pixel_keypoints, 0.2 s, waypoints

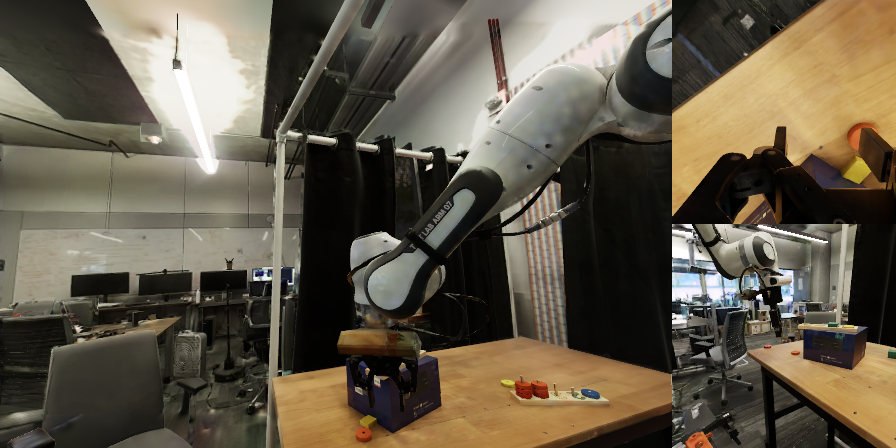R 103 364 549, 10 99 -2, -94 10 31, 53. Camera 389, -5 -99 15

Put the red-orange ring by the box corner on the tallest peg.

R527692538554779537519768560
